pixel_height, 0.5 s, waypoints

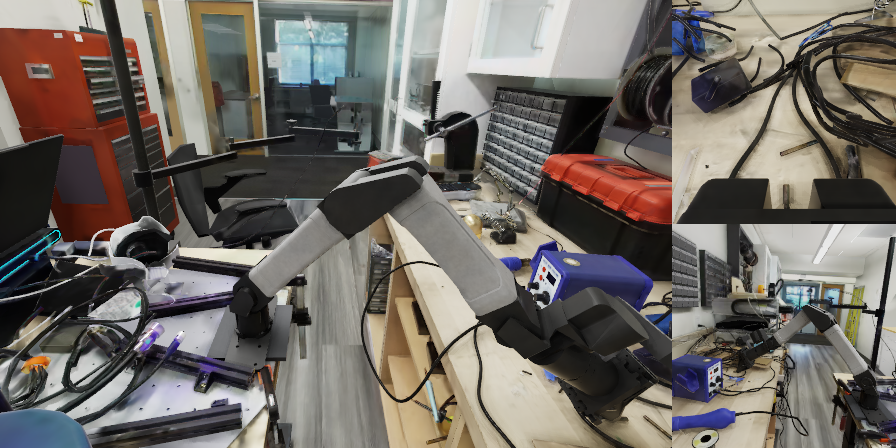R 416 456 308, 85 53 -1, -1 0 -100, 4. Camera 467, 1 44 90, 100 -3 0

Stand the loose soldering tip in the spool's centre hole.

R553338088470479509496
